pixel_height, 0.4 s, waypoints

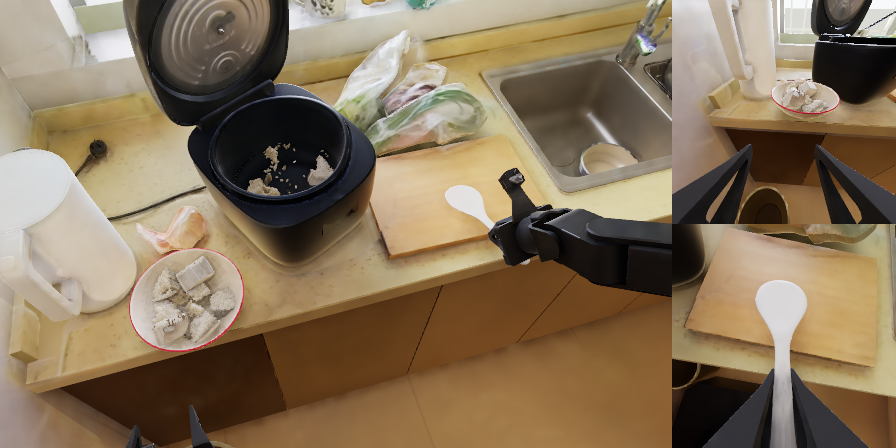R 278 696 449, -25 81 53, 90 -1 44, 16. L -227 683 138, -33 24 91, 94 0 34, 71. Camera 773, 0 83 56, 100 0 0

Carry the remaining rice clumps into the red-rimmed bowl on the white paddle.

R504235049509506502484 L165425089500500500499
